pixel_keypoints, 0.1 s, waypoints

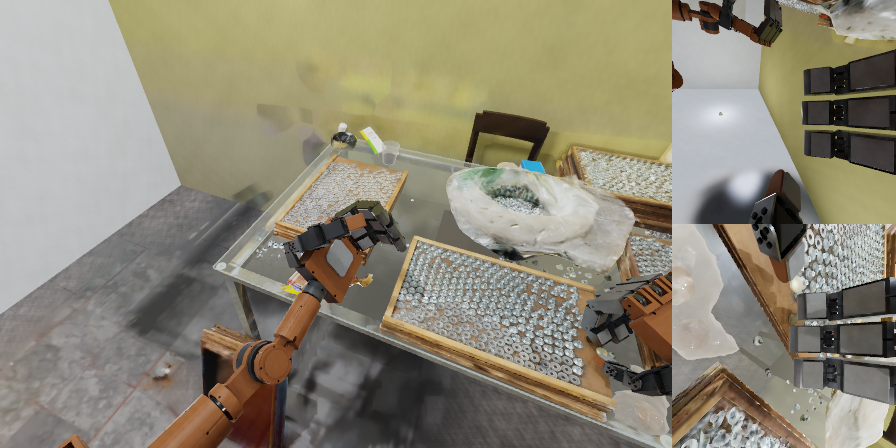R 506 237 613, -5 68 73, -42 65 -63, 20, tips -137 -55 128, -124 -86 122, -95 -107 119, -74 -133 107. L 65 -6 591, 56 -22 -80, 82 0 57, 35, tips -132 62 127, -132 104 125, -107 130 124, -81 152 113. Base. Camera 649, 0 -74 -67

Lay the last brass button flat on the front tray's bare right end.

R808642503761674500762697506t501501501i500500500m499499500r500500500 L499514500545496498525495503t500501499i499501500m500500500r500500500 B500500499
